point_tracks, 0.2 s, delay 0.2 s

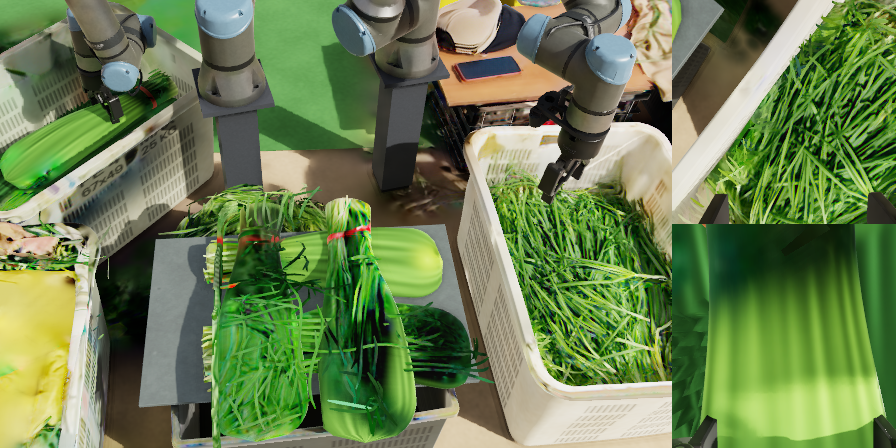R -594 -276 1847, -5 65 76, 69 57 -45, 87. L 423 -65 1343, -3 63 77, 72 -52 45, 88. Camera 1481, 3 -63 -77
0: (97.4, 80.5, 1.757)
1: (95.8, 107.5, 1.871)
2: (118.4, 128.2, 1.823)
10: (578.9, 143.4, 1.250)
11: (576.6, 175.3, 1.368)
12: (543.6, 203.9, 1.319)

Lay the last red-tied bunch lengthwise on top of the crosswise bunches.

0: (97.9, 82.5, 1.762)
1: (96.7, 109.7, 1.876)
2: (118.4, 129.7, 1.829)
10: (578.9, 143.5, 1.251)
11: (576.6, 175.4, 1.368)
12: (543.7, 204.0, 1.319)
